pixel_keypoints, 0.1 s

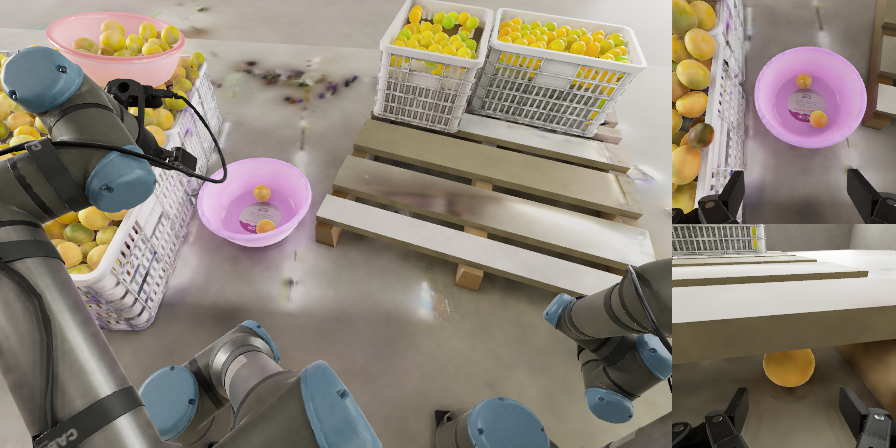R 697 246 946, 46 -42 78, 87 40 -30, 80. L -334 -106 689, 1 17 99, 100 6 -2, 88. Camera 911, 2 -63 -78

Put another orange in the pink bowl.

R754664528729607524771634523
